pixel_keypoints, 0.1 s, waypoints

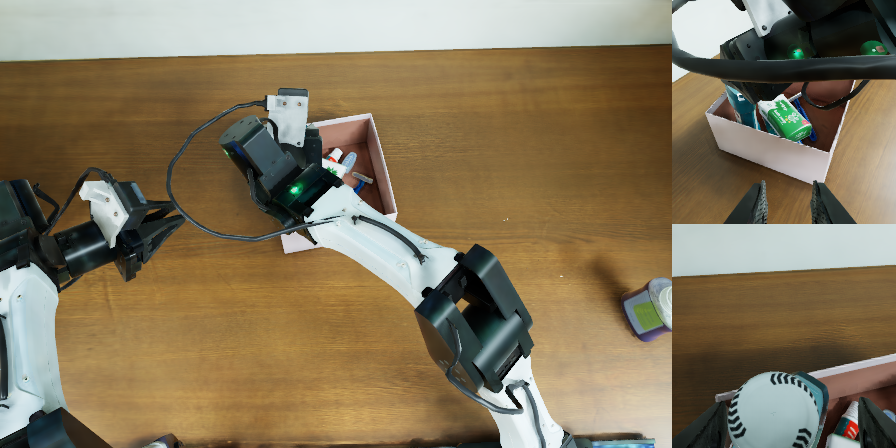R -69 -145 866, 2 -59 81, 100 3 0, 57. L -210 -13 730, 77 -37 52, 56 77 -29, 20. Camera 907, 1 -37 -93

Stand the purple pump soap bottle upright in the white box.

R450439453430375457484377459 L250537500347500500335469499
